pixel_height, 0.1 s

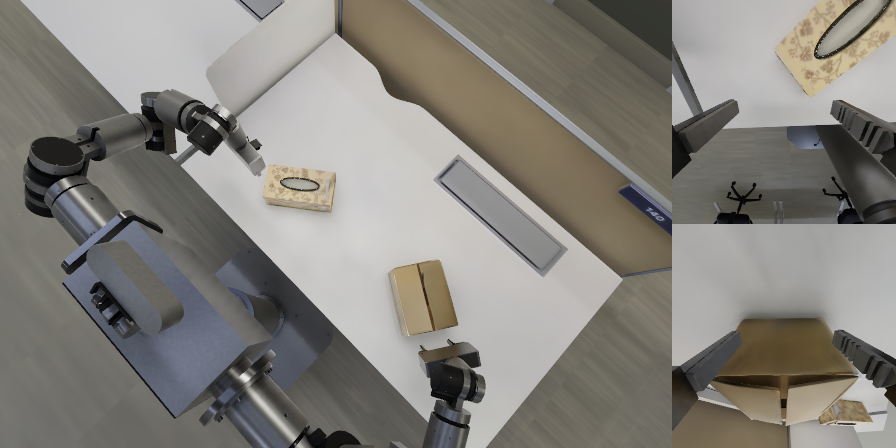R 298 1243 -70, -6 96 27, -98 0 -20, 78. L -263 1132 466, 0 100 0, 67 0 -74, 78. Camera 1354, 0 97 24, 100 0 0

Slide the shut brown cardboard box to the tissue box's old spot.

R441351166500500500501 L250164222500500500499
